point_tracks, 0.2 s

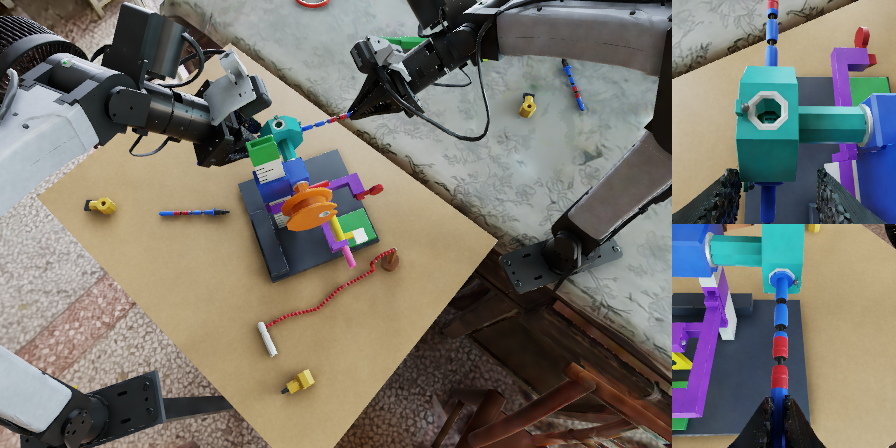R 32 -175 654, -80 46 38, -35 -88 34, 7. L -117 -126 617, 65 8 75, 33 86 -38, 39. Camera 709, -2 -37 -93
0: (424.0, 65.6, 0.609)
1: (359.6, 118.9, 0.650)
2: (353.3, 105.3, 0.659)
10: (180.9, 116.3, 0.527)
11: (261.9, 154.6, 0.606)
12: (251.4, 123.2, 0.628)

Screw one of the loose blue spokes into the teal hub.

0: (424.0, 65.6, 0.609)
1: (359.2, 117.9, 0.650)
2: (353.7, 106.2, 0.658)
10: (141.9, 102.8, 0.500)
11: (229.5, 140.5, 0.587)
12: (219.2, 109.7, 0.603)
